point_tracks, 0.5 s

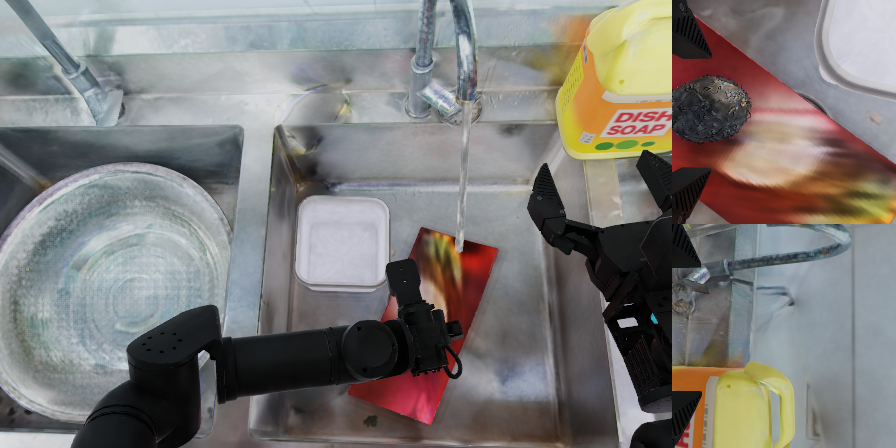R 292 -81 672, -8 -80 59, 99 -13 -3, 108. L 141 213 1042, 5 30 95, 98 -20 1, 97. Camera 868, -9 -36 -93
0: (626.4, 238.2, 0.601)
1: (532.0, 161.3, 0.674)
2: (642.5, 146.6, 0.670)
10: (420.2, 334.5, 0.928)
11: (445.9, 335.7, 1.043)
12: (382.2, 348.6, 1.041)

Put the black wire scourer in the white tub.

10: (418.1, 335.7, 0.937)
11: (426.2, 340.3, 1.052)
12: (397.1, 346.3, 1.051)
